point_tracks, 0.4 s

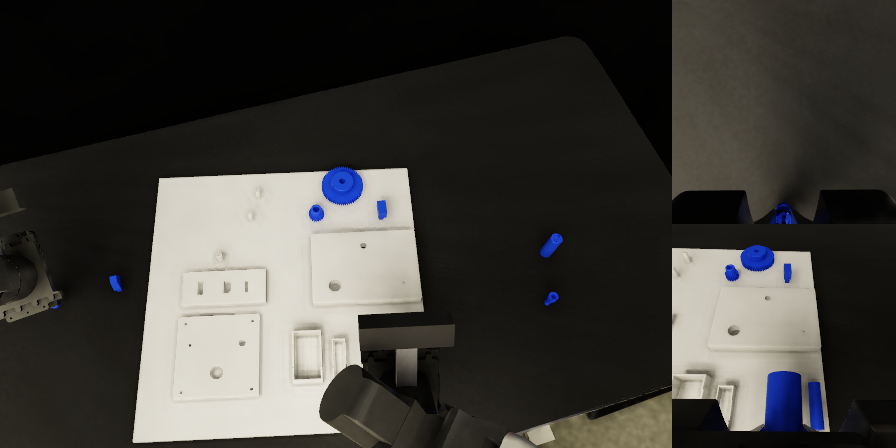R 71 178 709, -2 -40 92, 100 -5 0, 30. L -392 107 791, -17 1 99, 93 -33 16, 12. Camera 777, 0 -44 -90
0: (406.6, 441.7, 0.599)
1: (373.7, 370.2, 0.709)
2: (413.9, 368.2, 0.709)
10: (15.9, 315.2, 0.672)
11: (61.1, 298.2, 0.793)
12: (37.5, 306.4, 0.788)

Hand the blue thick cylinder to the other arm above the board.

0: (419.4, 419.2, 0.570)
1: (359.0, 361.2, 0.673)
2: (387.9, 347.1, 0.680)
10: (13.0, 314.5, 0.666)
11: (66.2, 295.1, 0.788)
12: (26.7, 308.8, 0.779)
